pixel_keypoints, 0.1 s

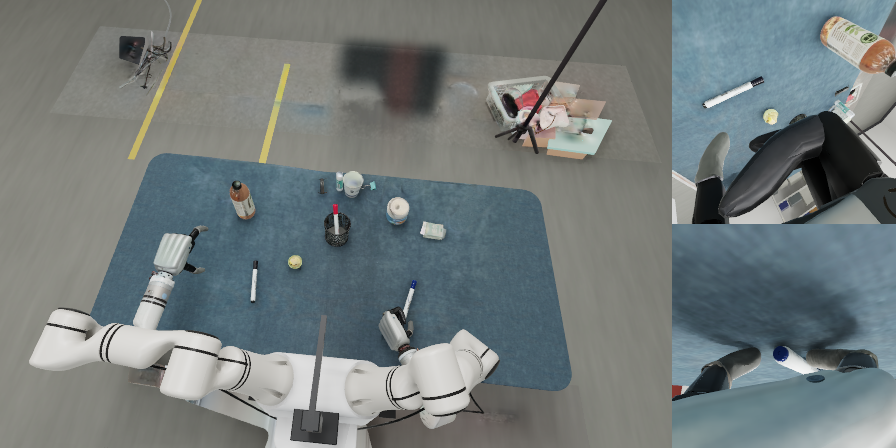R 217 299 1260, 49 -15 86, -73 -61 31, 39, tips 4 95 124, -8 131 144, -16 85 90, -29 92 71, -48 91 67. L -380 73 1127, 52 2 85, 9 -100 -2, 103, tips 3 70 139, 11 162 138, 21 84 89, 45 91 98, 52 87 60. Camera 1259, 2 -47 -88

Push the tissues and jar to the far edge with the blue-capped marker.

R554661500574647501561632499 L331540500370504500366572500i500500500
